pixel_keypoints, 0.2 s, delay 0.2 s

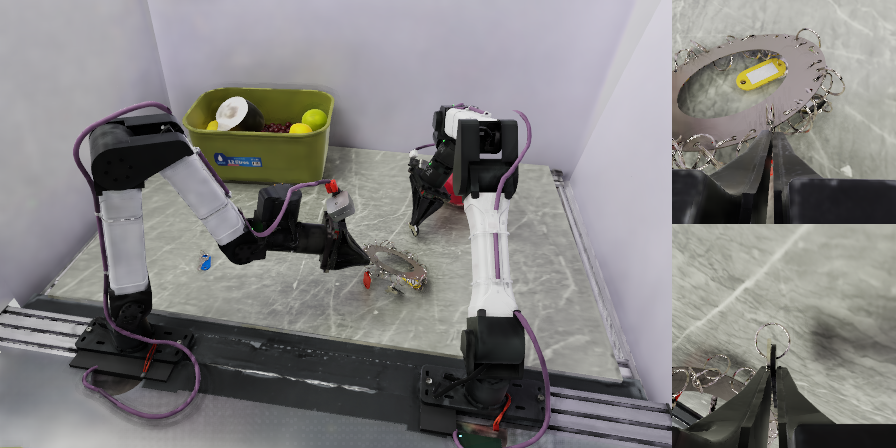R 184 -11 1074, -44 74 50, 89 28 37, 4. L 54 65 898, 97 9 21, 12 61 -78, 2. Camera 705, 0 -78 -62

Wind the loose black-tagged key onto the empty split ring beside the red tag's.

R608443505575500503581503501 L467543500529553502527545497
